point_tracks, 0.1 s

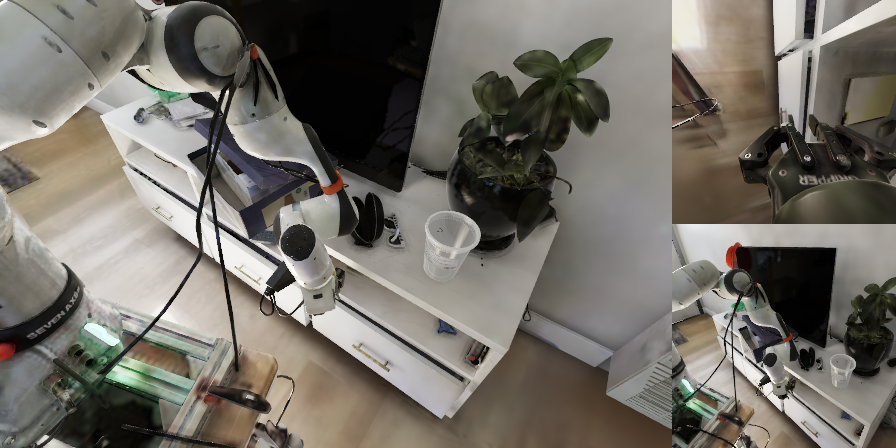R -11 210 941, 17 51 84, 58 -75 33, 32. Camera 1203, 0 -69 -72
0: (322.9, 285.4, 0.840)
1: (326.4, 309.1, 0.933)
2: (337.4, 293.5, 0.950)

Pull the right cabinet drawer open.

0: (324.5, 290.0, 0.861)
1: (329.0, 310.7, 0.957)
2: (339.6, 295.2, 0.972)
